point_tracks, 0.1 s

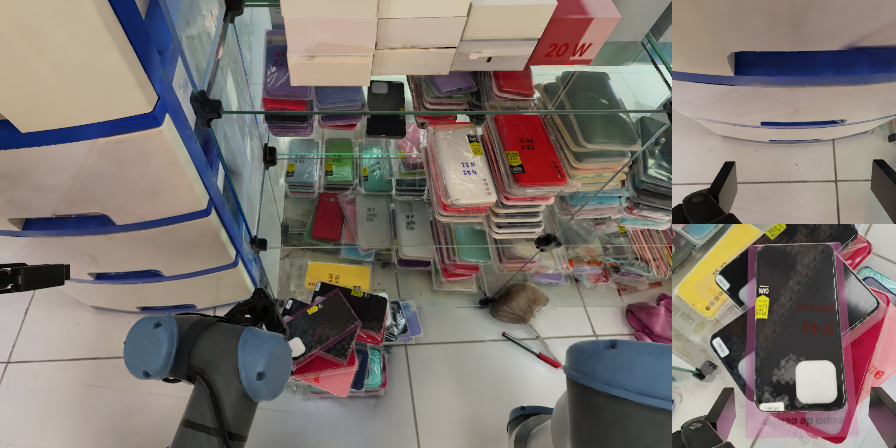R -102 220 729, 39 24 89, 52 74 -43, 88. L -415 68 525, 0 3 100, 100 -4 1, 88. Camera 916, 0 -50 -87
0: (244.6, 341.6, 0.622)
1: (269.9, 315.6, 0.752)
2: (295.9, 364.5, 0.706)
10: (-53.7, 284.2, 0.405)
11: (74.0, 271.6, 0.526)
12: (-4.3, 275.0, 0.525)

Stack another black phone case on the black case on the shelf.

0: (246.3, 341.8, 0.626)
1: (271.1, 315.8, 0.756)
2: (297.1, 364.4, 0.710)
